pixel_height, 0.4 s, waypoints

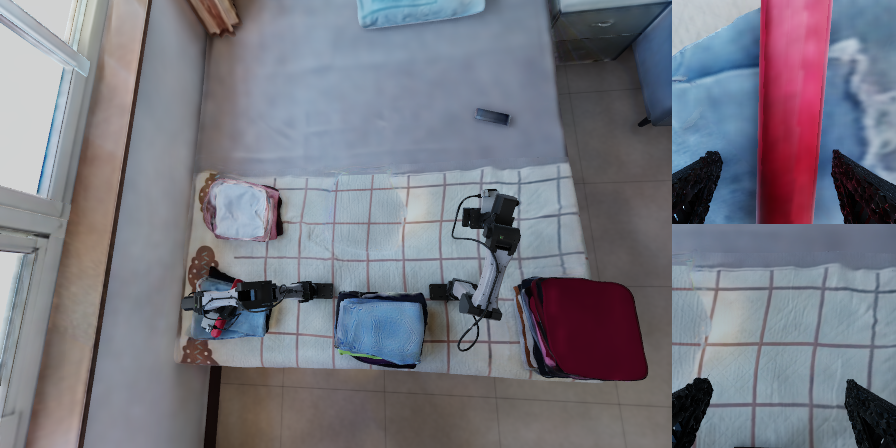R 345 1134 270, 0 87 50, 100 1 -1, 94. L -679 1347 -93, -8 95 -31, -94 3 35, 81. Camera 1459, -14 97 21, 99 14 0

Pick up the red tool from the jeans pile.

L226313105501504503499
